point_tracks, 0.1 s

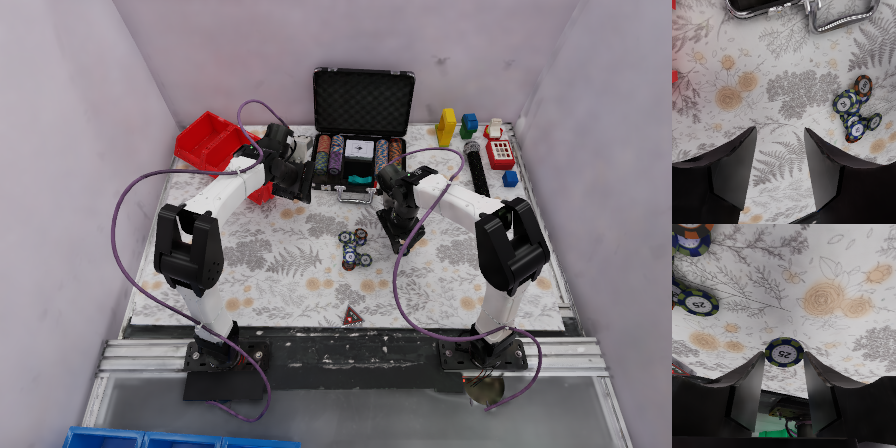R 173 56 978, -3 45 89, 92 -33 20, 38. L -94 -74 986, 35 10 93, 91 21 -37, 48. Camera 935, -2 -51 -86
0: (411.4, 225.0, 0.871)
1: (391.9, 249.1, 0.972)
2: (411.4, 241.7, 0.984)
10: (278.3, 187.7, 0.875)
11: (312.0, 198.6, 0.974)
12: (289.7, 194.0, 0.999)

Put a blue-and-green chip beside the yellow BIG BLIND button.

0: (445.8, 224.4, 0.861)
1: (423.4, 242.5, 0.970)
2: (440.7, 239.3, 0.975)
10: (303.0, 195.6, 0.881)
11: (329.5, 216.2, 0.979)
12: (308.5, 207.1, 1.004)
